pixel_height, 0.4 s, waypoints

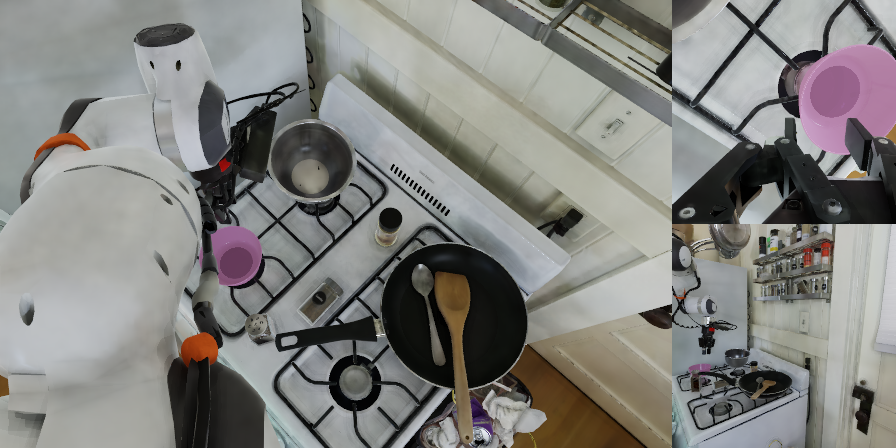R -203 734 323, 0 97 -23, -5 -22 -97, 40. Camera 902, -1 93 37, 100 1 0

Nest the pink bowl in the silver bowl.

R228210165500500500499
